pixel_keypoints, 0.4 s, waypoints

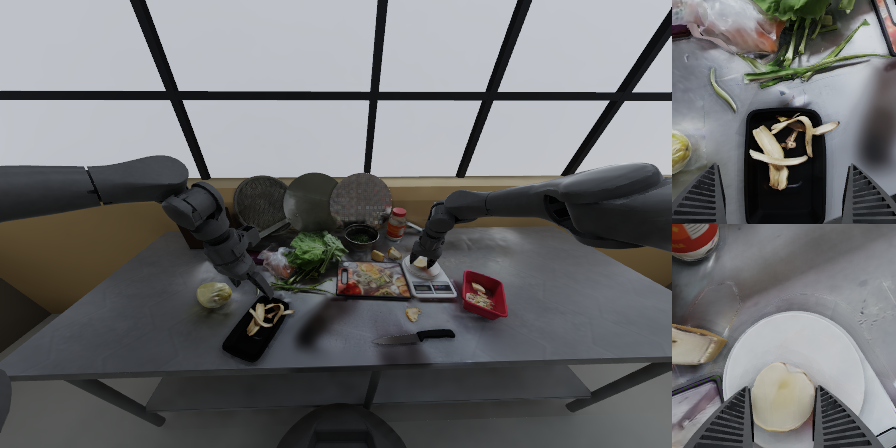R 382 179 854, 14 62 77, 92 21 -33, 62. L -264 210 604, 6 75 66, 94 18 -29, 119. Base. Camera 672, 0 -84 -54

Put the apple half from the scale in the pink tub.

R595538473580555472596562477 L404564500437607500402589500 B500500500
